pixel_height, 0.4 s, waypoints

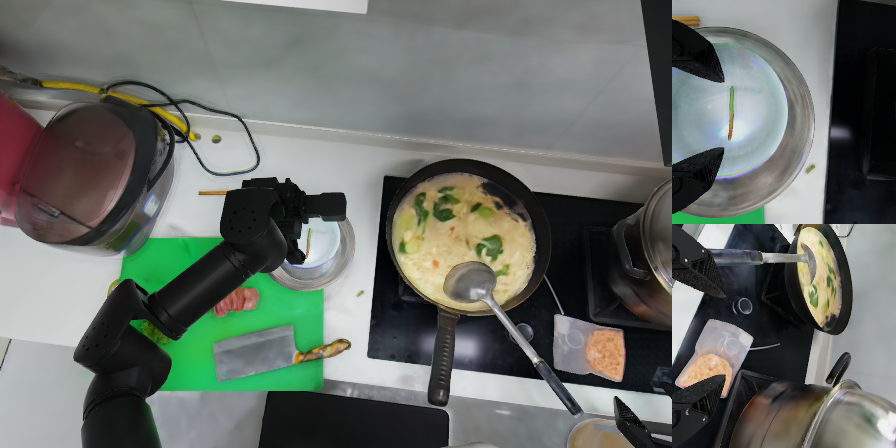R 526 833 -5, -23 59 77, 97 4 26, 88. L -70 954 304, 20 98 -2, -6 -1 -100, 77. Camera 1021, 0 94 34, 100 0 0

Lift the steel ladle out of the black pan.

R624381183485493531452 L298229155503508498460
